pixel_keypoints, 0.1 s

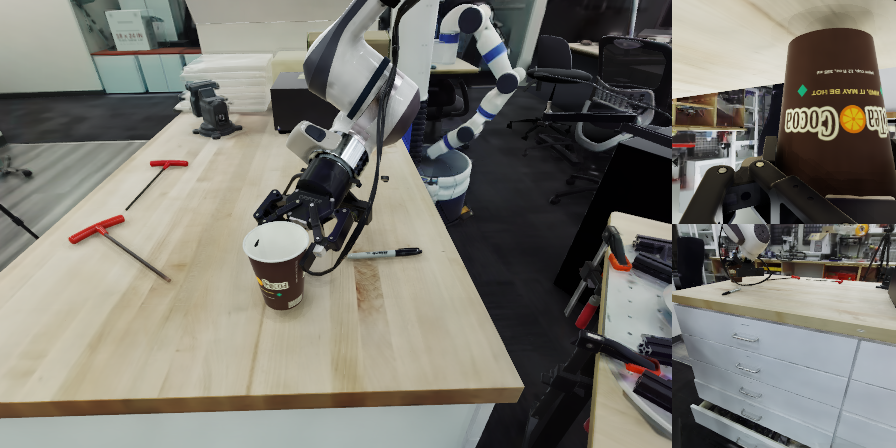R -81 49 493, -45 79 -43, 86 25 -44, 82. Camera 408, -1 -83 -56

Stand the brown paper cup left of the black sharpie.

R481472516415550520467585525
